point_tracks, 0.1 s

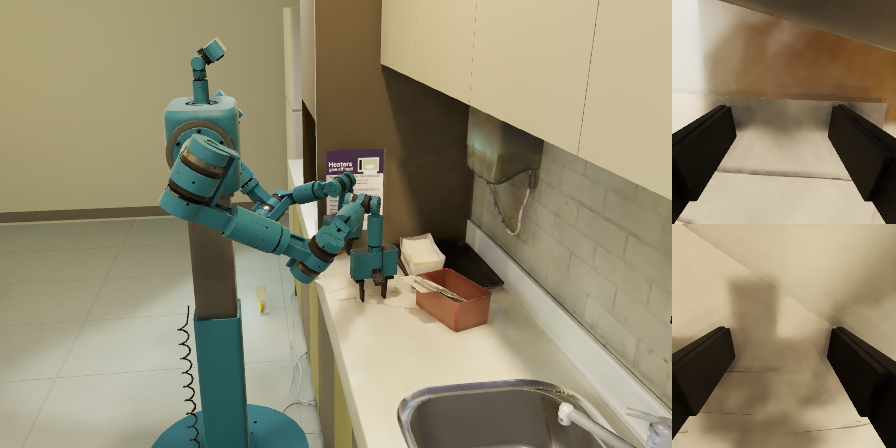R 115 222 1923, -1 93 36, -95 10 -29, 64. L 14 103 2232, -9 84 53, 92 -14 37, 61. Camera 884, 0 -94 -34
0: (374.0, 260.0, 1.880)
1: (385.4, 293.4, 1.935)
2: (360.2, 297.0, 1.911)
10: (342.9, 224.4, 2.169)
11: (350.1, 250.6, 2.247)
12: (329.5, 254.1, 2.217)

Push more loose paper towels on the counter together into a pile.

0: (374.0, 260.6, 1.881)
1: (385.5, 294.0, 1.935)
2: (360.1, 297.5, 1.912)
10: (343.0, 225.0, 2.169)
11: (350.1, 251.2, 2.248)
12: (329.6, 254.6, 2.218)
